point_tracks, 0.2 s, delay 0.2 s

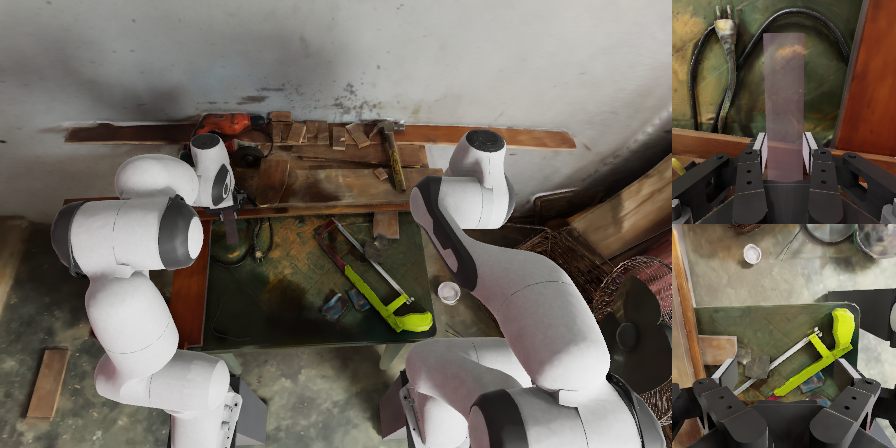R 261 10 1028, -2 49 87, 0 87 -49, 85. L -337 -31 1292, -5 53 85, -97 18 -17, 33. Camera 1196, 2 -51 -86
0: (453.8, 201.8, 0.924)
1: (438.2, 209.9, 1.054)
2: (443.3, 246.8, 1.002)
10: (221.2, 191.3, 1.190)
11: (219.7, 215.7, 1.287)
12: (236.7, 212.7, 1.296)

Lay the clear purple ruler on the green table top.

10: (219.7, 188.5, 1.174)
11: (223.3, 212.8, 1.273)
12: (229.9, 211.7, 1.276)
